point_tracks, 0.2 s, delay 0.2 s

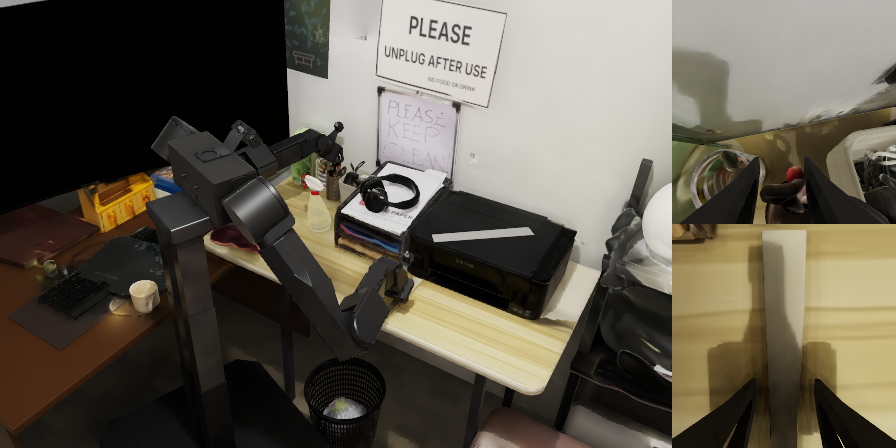R 188 219 1866, 24 55 80, 83 31 -47, 45. L 8 -245 2311, 49 29 82, 71 42 -57, 34. Camera 1255, 0 -83 -56
0: (391.9, 277.9, 1.771)
1: (389.4, 293.4, 1.882)
2: (408.3, 301.4, 1.851)
10: (321.7, 144.8, 2.213)
11: (343.3, 160.3, 2.296)
12: (332.9, 155.1, 2.327)

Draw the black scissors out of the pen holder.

0: (391.9, 277.9, 1.771)
1: (389.2, 293.3, 1.882)
2: (408.5, 301.5, 1.851)
10: (321.3, 144.8, 2.211)
11: (339.8, 158.7, 2.304)
12: (336.0, 156.8, 2.316)
